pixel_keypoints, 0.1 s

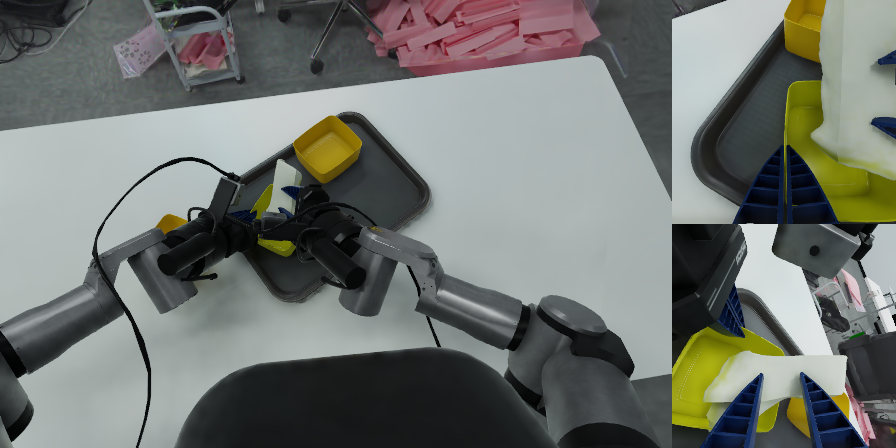R -96 -45 869, -55 -39 74, 18 -92 -35, 36. L -176 -18 927, 36 -32 88, 90 36 -23, 2. Camera 904, 0 -38 -93

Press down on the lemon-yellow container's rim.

R483507516449488513453453516 L382517500420489501413485499
